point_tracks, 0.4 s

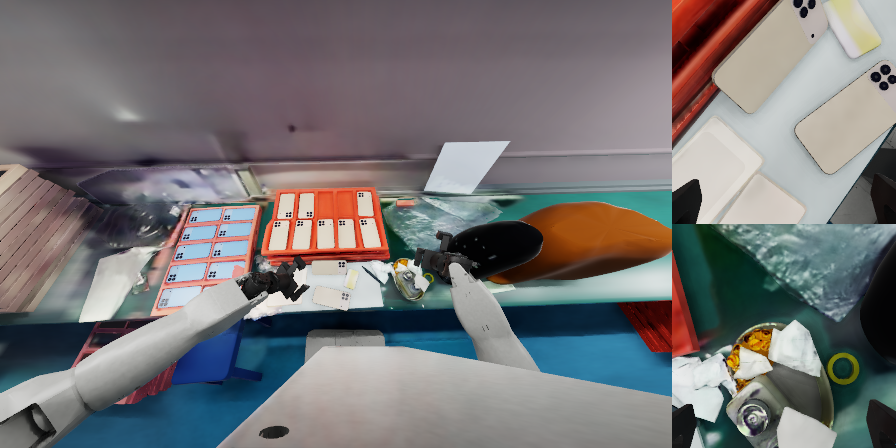R 356 132 720, 12 5 99, 96 23 -13, 89. L -141 216 736, 45 16 88, 65 62 -45, 89. Base. Head 0 60. Camera 928, 0 -51 -86
0: (442.8, 263.5, 0.601)
1: (414.5, 255.0, 0.727)
2: (443.9, 262.2, 0.712)
10: (277.9, 282.8, 0.631)
11: (308.2, 290.0, 0.712)
12: (292.5, 269.1, 0.760)
base: (0.000, 0.000, 0.000)
head: (0.000, 1.046)

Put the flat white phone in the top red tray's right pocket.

10: (283.5, 283.4, 0.645)
11: (311.1, 296.8, 0.714)
12: (302.1, 271.3, 0.770)
